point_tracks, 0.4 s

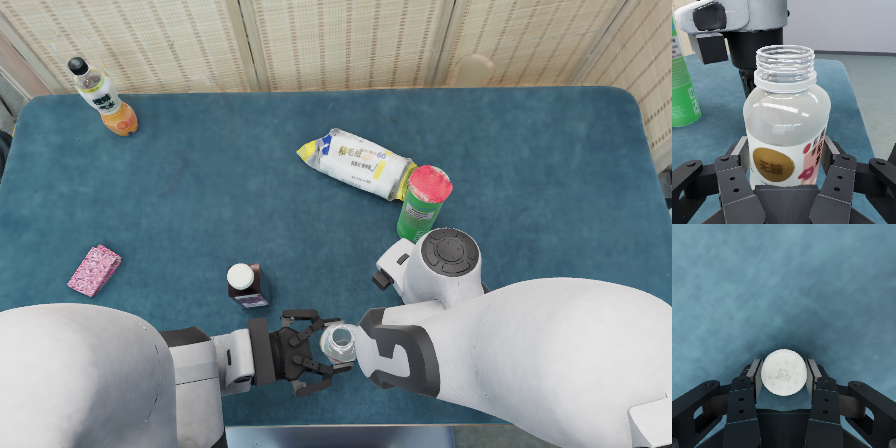R 149 168 853, 3 41 91, 72 -64 26, 37. L 7 200 759, 93 -7 35, 21 90 -39, 58. Camera 875, -2 -39 -92
0: (425.4, 297.1, 0.743)
1: (405.7, 325.0, 0.845)
2: (426.5, 303.8, 0.860)
10: (269.0, 357.1, 0.716)
11: (345.4, 368.7, 0.744)
12: (335.3, 321.8, 0.774)

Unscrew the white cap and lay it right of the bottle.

0: (426.2, 297.3, 0.744)
1: (411.9, 316.5, 0.852)
2: (419.3, 309.2, 0.857)
10: (268.9, 357.0, 0.717)
11: (344.8, 365.8, 0.746)
12: (335.9, 324.4, 0.772)
